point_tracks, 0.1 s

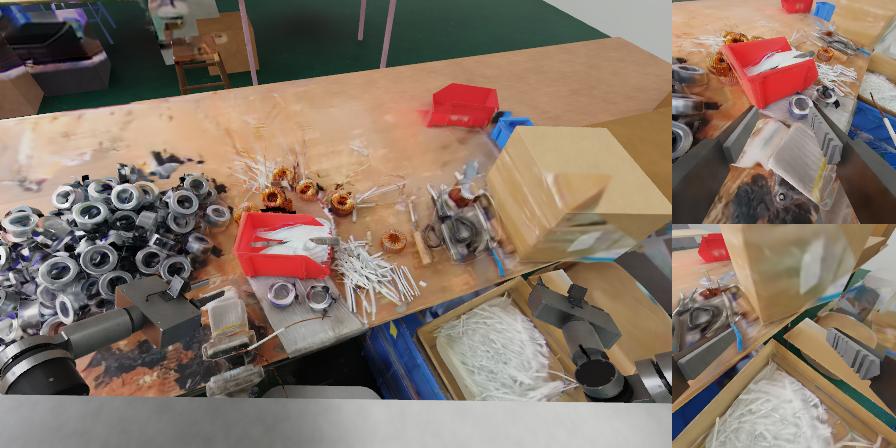R 537 155 770, 38 -33 86, 89 38 -25, 78. L -264 137 675, 52 -16 84, 81 40 -43, 42. Base. Camera 809, 4 -60 -80
0: (571.6, 317.1, 0.666)
1: (537.7, 279.5, 0.782)
2: (581.0, 297.2, 0.758)
10: (154.2, 310.7, 0.574)
11: (220.7, 296.2, 0.661)
12: (201.8, 281.8, 0.688)
base: (0.000, 0.000, 0.000)

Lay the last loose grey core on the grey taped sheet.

0: (571.8, 317.1, 0.666)
1: (537.8, 279.6, 0.782)
2: (581.1, 297.2, 0.758)
10: (132.0, 324.0, 0.582)
11: (198.2, 306.6, 0.677)
12: (178.4, 295.3, 0.700)
base: (0.000, 0.000, -0.002)
